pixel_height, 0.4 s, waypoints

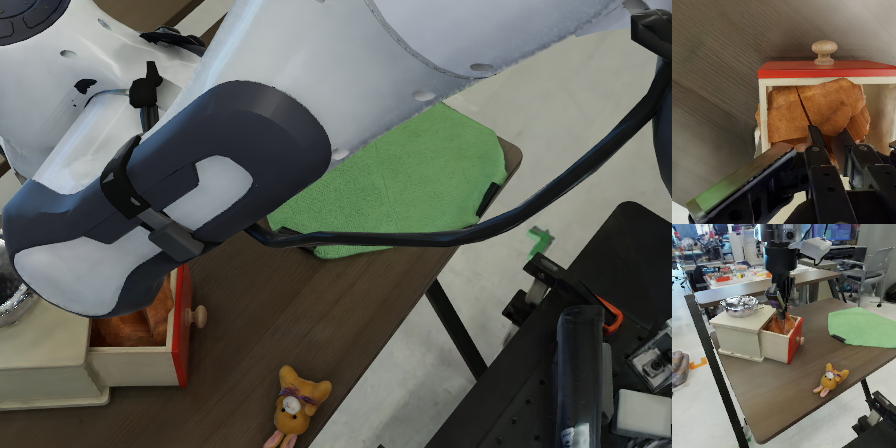R -196 694 373, -1 100 1, 4 1 -100, 13. Camera 816, 0 85 53, 100 0 0

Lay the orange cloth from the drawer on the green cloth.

R139223227499499498487
